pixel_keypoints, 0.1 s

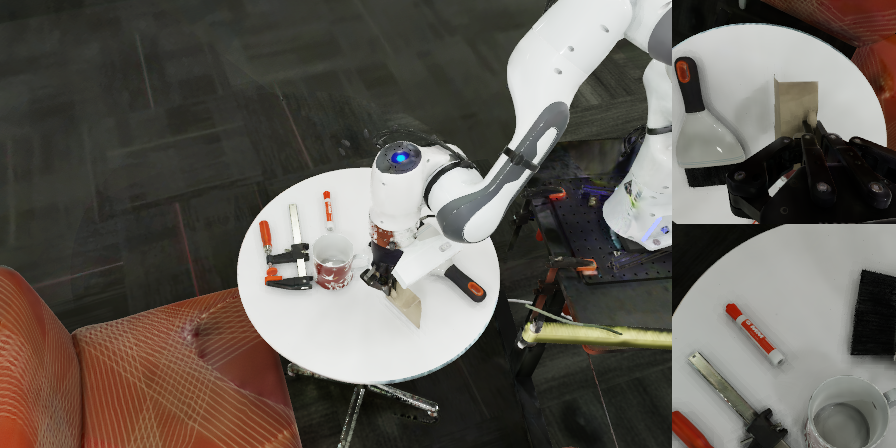R 104 124 1217, 2 66 75, -79 47 -39, 9. Camera 1173, -1 -64 -77

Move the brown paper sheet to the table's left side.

R539561502541610502533617506
